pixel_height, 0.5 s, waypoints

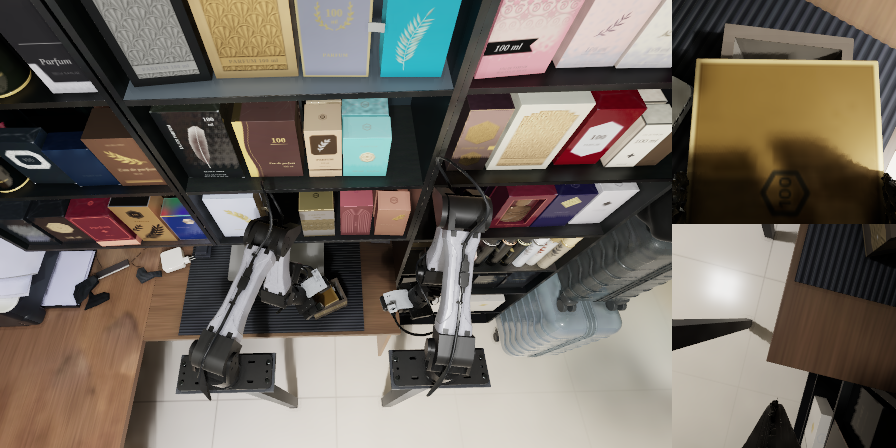R 174 1117 308, -33 94 -10, -26 2 97, 0. L -93 1224 382, 48 86 21, 49 -6 -87, 88. Camera 1339, -2 88 47, 100 2 0

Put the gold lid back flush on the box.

R402310223500500500501 L320295112504504499497
